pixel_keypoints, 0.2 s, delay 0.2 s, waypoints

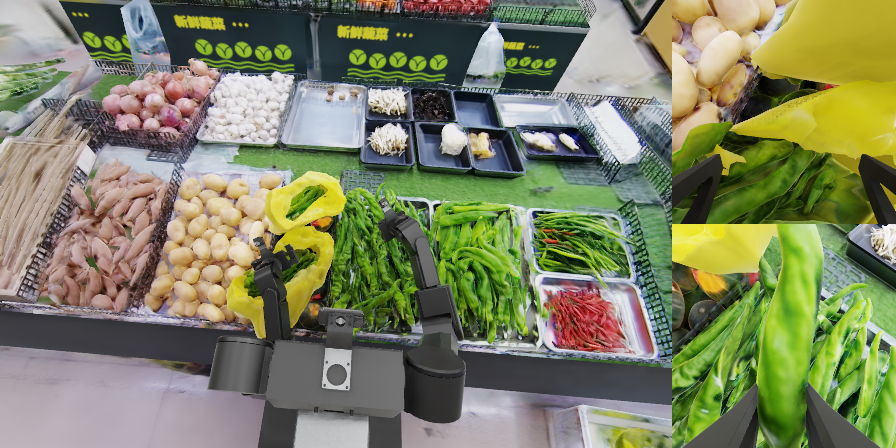R 168 -6 1333, -32 -15 94, 83 -53 20, 30. L -195 105 1294, 6 -31 95, 89 -42 -19, 99. Camera 1327, 2 -54 -84

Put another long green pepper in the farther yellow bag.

R563505496543500496552492495
